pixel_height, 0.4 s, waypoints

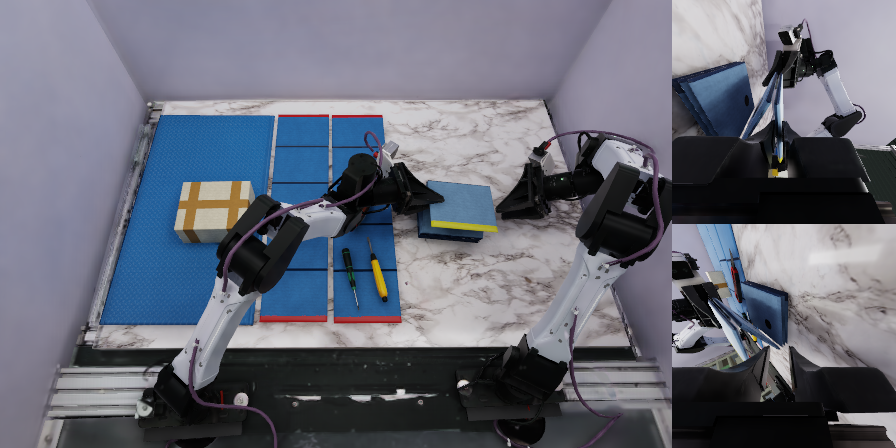R 390 789 487, -78 60 18, 60 80 -4, 29. L 216 739 483, 97 10 23, 10 -99 0, 7. Camera 851, 0 87 49, 100 0 0

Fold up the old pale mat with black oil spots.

R506209062500500500501 L429199079496501510493
